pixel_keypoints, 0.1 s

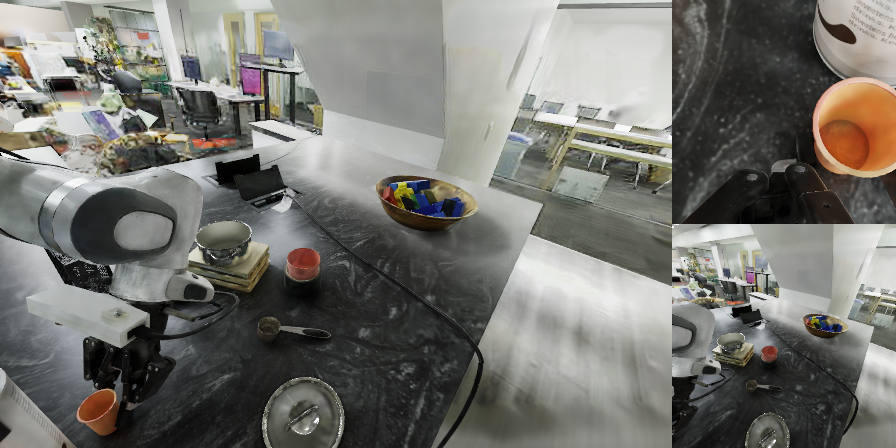R -316 265 390, -24 97 -5, -95 -22 20, 38. Camera 474, 9 -85 -52

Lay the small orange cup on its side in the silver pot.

R299642480293782478258758481
